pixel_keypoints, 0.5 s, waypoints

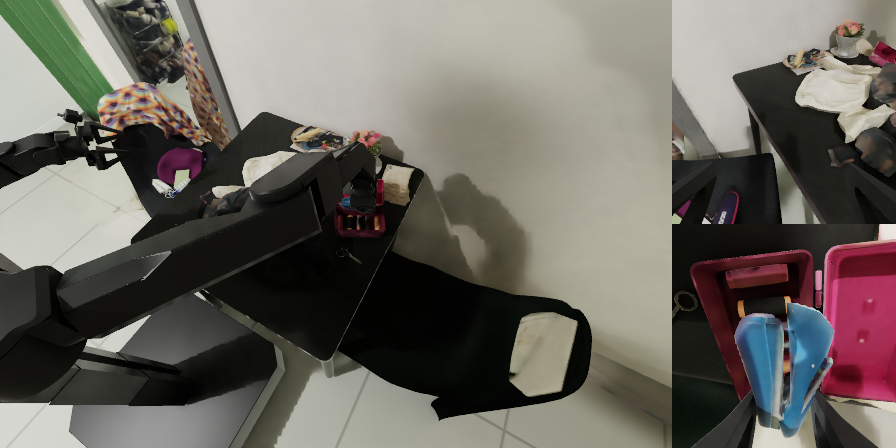R 82 -55 853, 9 43 90, 13 -90 42, 38. L -620 -234 845, 80 -24 55, 52 73 -45, 92. Camera 805, 0 -52 -85

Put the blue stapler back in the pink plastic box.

R529455545530496541532477536 L235386500292399498285363502
